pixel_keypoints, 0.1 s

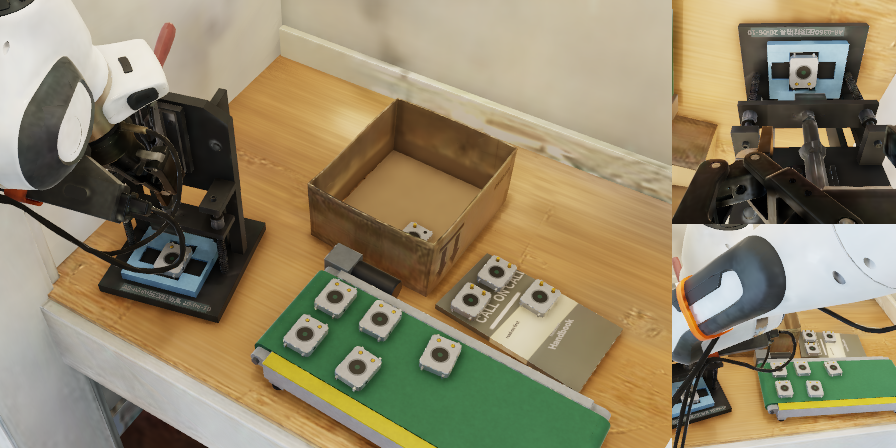R -234 -40 967, 9 43 90, -95 -22 20, 81. Camera 899, 0 -67 -74

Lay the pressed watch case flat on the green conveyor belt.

R282441566353523560276494559
